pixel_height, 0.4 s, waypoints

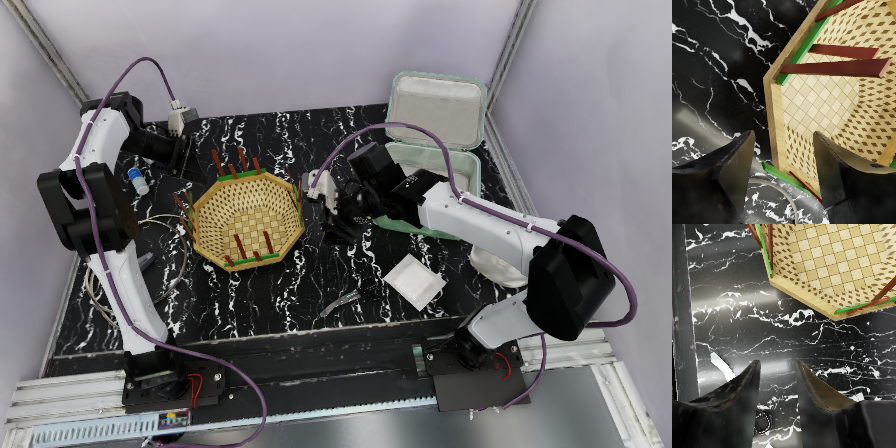R -33 683 405, -80 60 2, 3 1 100, 29. L -336 720 585, 64 73 22, 71 -46 -53, 49. Camera 848, -1 85 53, 100 1 0

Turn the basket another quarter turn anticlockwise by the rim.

R325234166500500500501 L214192076491489494501
